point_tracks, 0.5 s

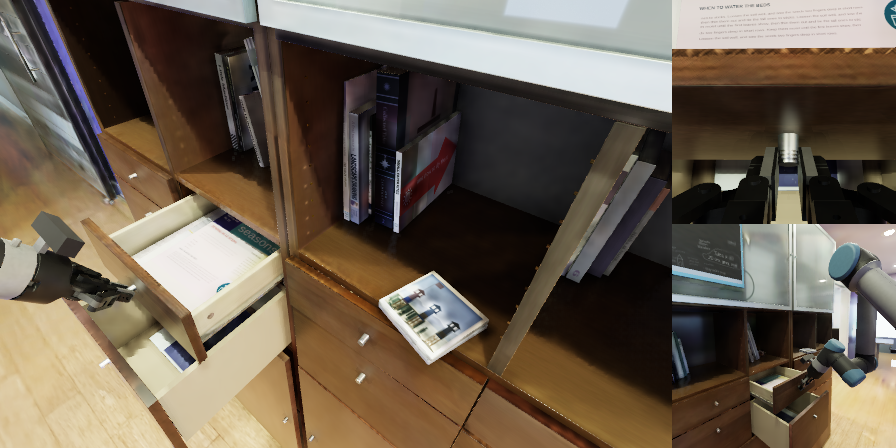R -374 118 628, 36 34 87, 77 41 -49, 11. Camera 430, 0 -77 -64
0: (46.4, 277.4, 0.524)
1: (115.3, 288.0, 0.636)
2: (123.9, 297.0, 0.621)

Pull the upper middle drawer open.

0: (16.8, 290.0, 0.500)
1: (93.6, 302.7, 0.608)
2: (99.0, 309.0, 0.599)
